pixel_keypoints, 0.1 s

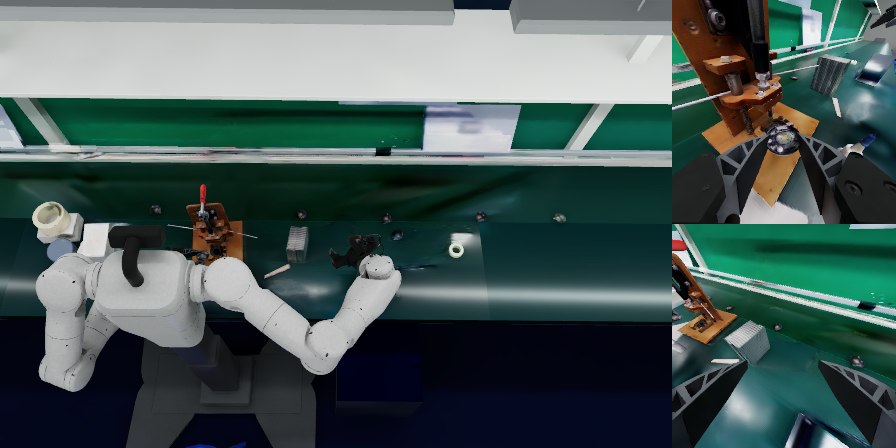R 31 73 1771, -42 -34 84, 87 -42 26, 89. L -467 114 1872, 67 -25 70, 64 66 -38, 42. Camera 1817, 1 -45 -89

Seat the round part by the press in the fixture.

L346562523380550519373535516
